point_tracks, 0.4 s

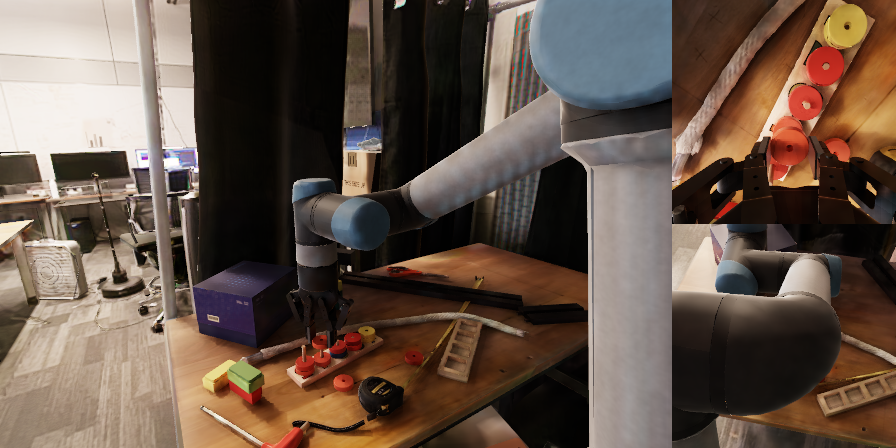R -29 217 671, 3 97 24, 91 7 -41, 33. Camera 444, -3 -97 -24
0: (318.3, 277.9, 0.642)
1: (309.3, 332.6, 0.682)
2: (333.4, 338.1, 0.660)

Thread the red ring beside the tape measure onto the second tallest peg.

0: (317.7, 279.1, 0.644)
1: (316.0, 335.1, 0.677)
2: (325.1, 337.2, 0.669)
